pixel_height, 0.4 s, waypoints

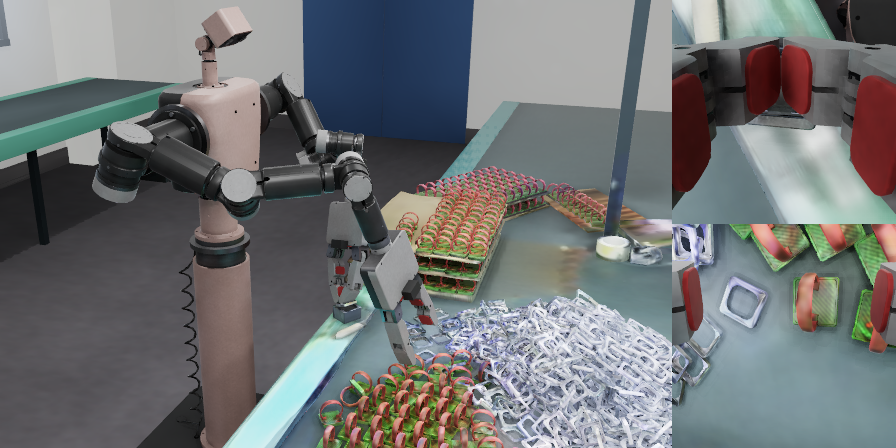R 186 814 1467, 34 92 18, -49 34 -80, 106. L 17 855 1742, -10 92 -38, -61 24 75, 11. Camera 898, 0 34 94, 100 0 0

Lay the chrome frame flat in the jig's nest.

R419341084500500500500 L343303042501500500499
